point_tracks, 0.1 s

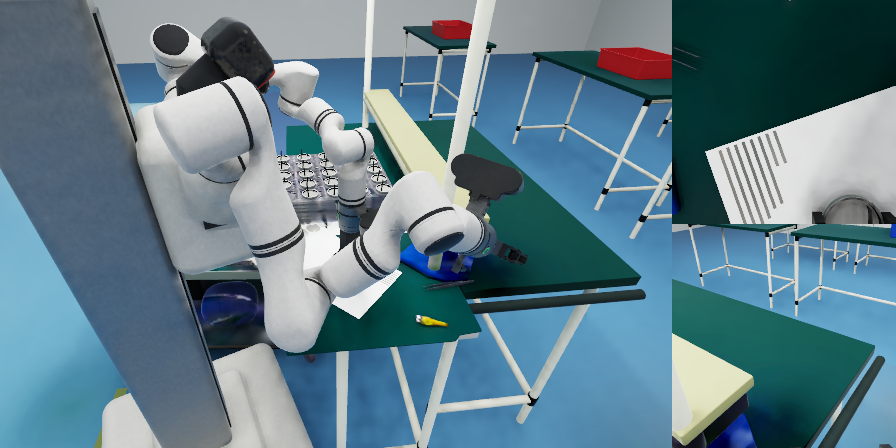R 295 44 673, 59 15 79, 69 41 -59, 62. L 34 116 896, 1 82 58, -84 32 -44, 47. Camera 629, 0 -82 -58
0: (481.0, 240.7, 0.578)
1: (478.7, 238.6, 0.698)
2: (522.0, 259.2, 0.649)
10: (350.9, 232.0, 0.827)
11: (338.3, 277.6, 0.881)
12: (361.3, 267.2, 0.911)

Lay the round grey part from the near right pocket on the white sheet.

10: (350.5, 232.2, 0.826)
11: (339.8, 277.0, 0.882)
12: (359.0, 268.4, 0.907)
